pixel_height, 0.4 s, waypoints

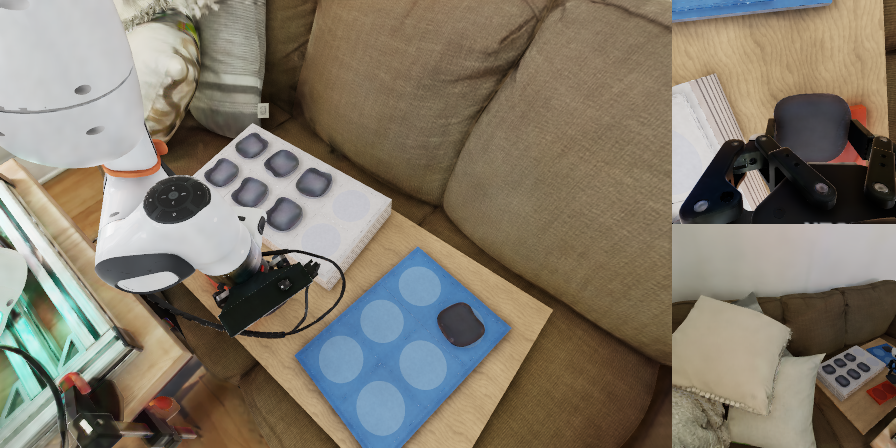R -205 638 218, 3 100 -1, -83 2 -56, 73. Camera 880, -9 86 50, 99 11 0

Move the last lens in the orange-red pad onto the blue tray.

R333319257501544503461
